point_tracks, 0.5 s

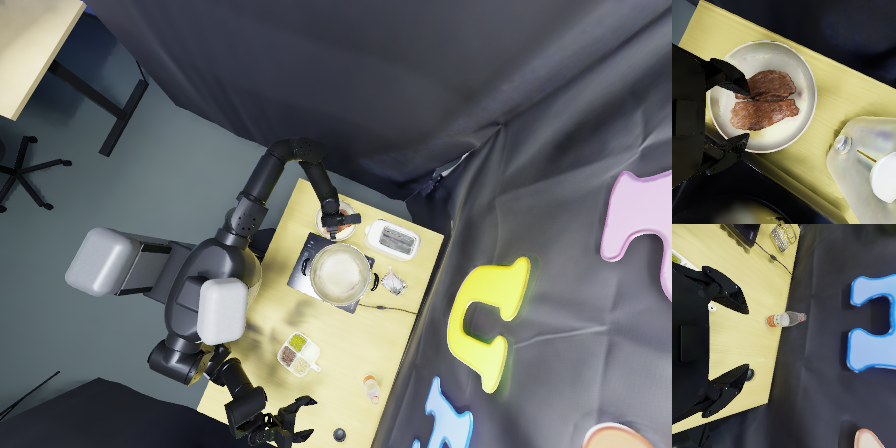R -74 749 1109, 79 22 57, -14 97 -18, 92. L -20 18 1434, 0 16 99, 10 98 -16, 72. Camera 1446, 0 -15 -99
0: (290.0, 421.3, 1.040)
1: (319.2, 400.1, 1.119)
2: (314.9, 431.7, 1.099)
10: (331.7, 223.9, 1.315)
11: (332.9, 236.6, 1.426)
12: (331.1, 218.6, 1.441)

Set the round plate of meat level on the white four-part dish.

10: (331.6, 223.3, 1.300)
11: (332.8, 236.3, 1.412)
12: (330.9, 218.0, 1.426)
